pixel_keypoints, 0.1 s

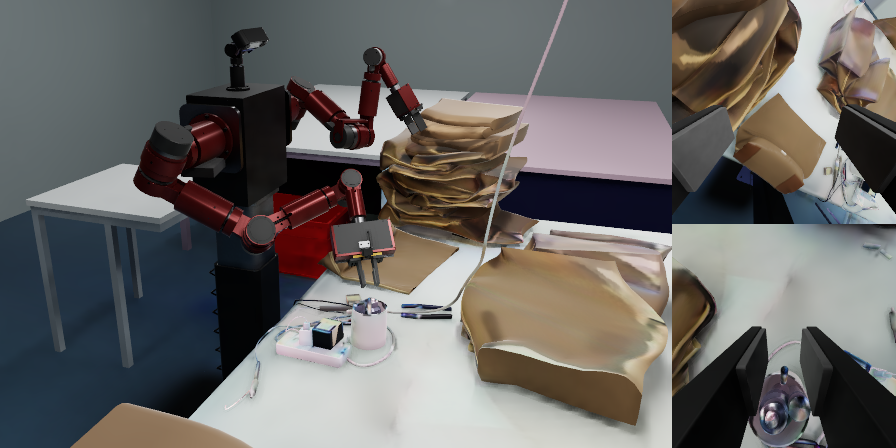R 81 137 1565, 16 91 -38, -98 11 -13, 24. L 278 -326 2197, 51 85 10, 19 1 -98, 78. Camera 866, 0 -94 -34

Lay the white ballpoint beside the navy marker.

R525523505540589505526593505
